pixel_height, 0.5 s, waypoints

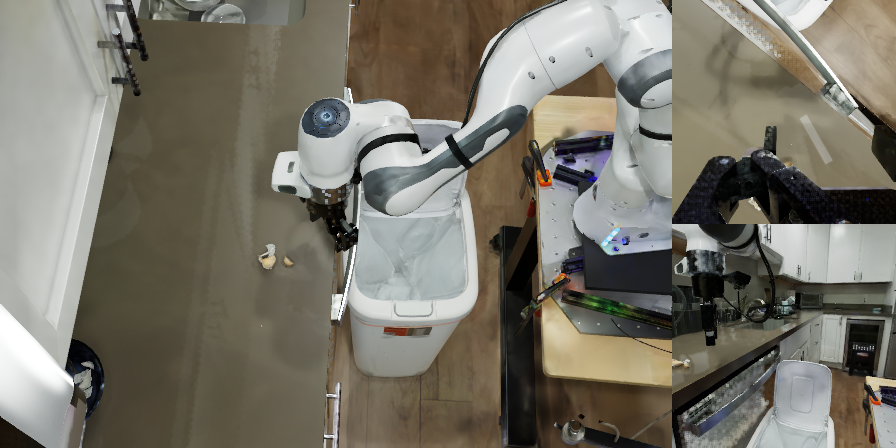R -3 1321 656, 1 100 -4, 60 -4 -80, 72. Camera 1403, 1 89 45, 100 -1 0

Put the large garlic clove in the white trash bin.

R275243075504502501499
